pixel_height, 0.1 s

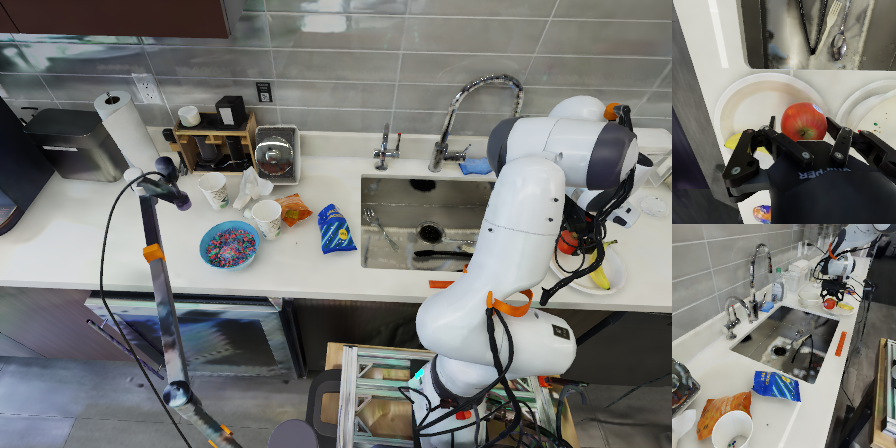R 721 924 654, 1 100 -2, 5 2 100, 87. Camera 1131, 0 78 62, 100 0 0

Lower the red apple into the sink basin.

R569243203502499502501
